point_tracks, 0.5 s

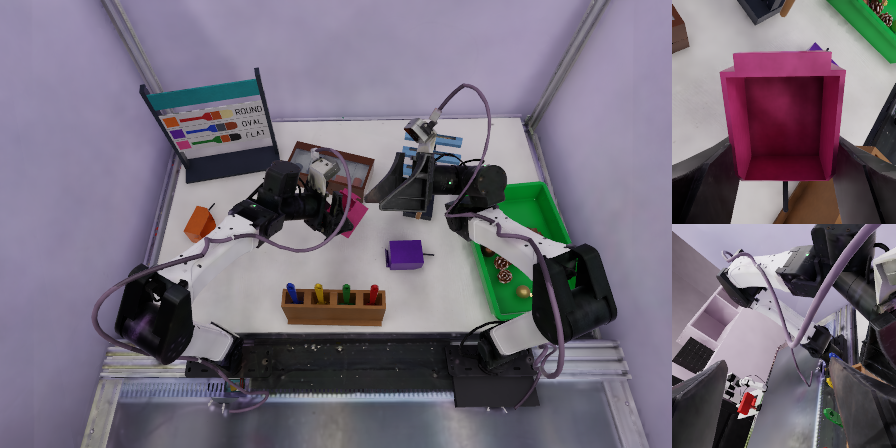R 77 -48 713, -97 1 -23, -22 -20 95, 83. L 11 -15 901, 81 -8 58, 56 43 -71, 66. Camera 973, -3 -48 -88
0: (437.5, 198.3, 0.740)
1: (387.6, 202.0, 0.664)
2: (369.4, 194.3, 0.762)
10: (296.0, 221.4, 0.831)
11: (351.5, 225.5, 0.871)
12: (330.7, 209.9, 0.931)

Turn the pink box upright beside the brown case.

0: (437.4, 198.1, 0.740)
1: (387.6, 201.4, 0.663)
2: (369.2, 193.5, 0.762)
10: (312.5, 215.3, 0.873)
11: (352.8, 224.9, 0.947)
12: (342.2, 214.3, 0.973)
